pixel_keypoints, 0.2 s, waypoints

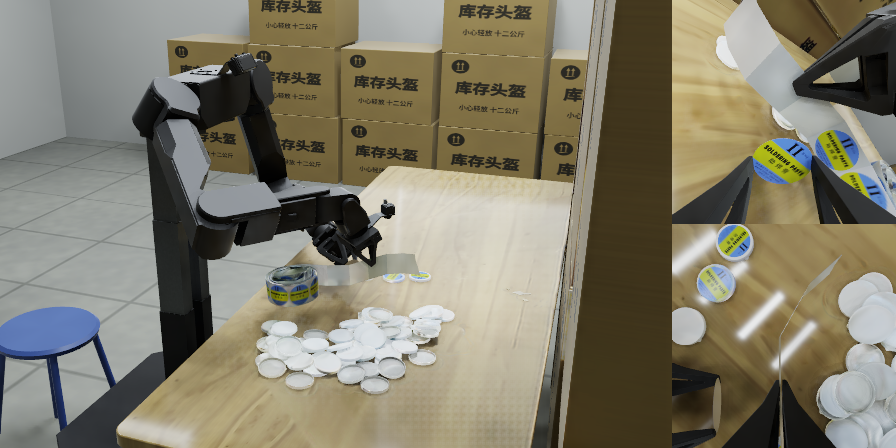R 81 86 1757, 39 78 49, 46 30 -84, 2. L 31 97 1820, 46 56 -69, -54 -44 -72, 45. Camera 792, 0 -94 -34

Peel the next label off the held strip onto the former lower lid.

R516507504533566502536569506 L494497502507544510519555507
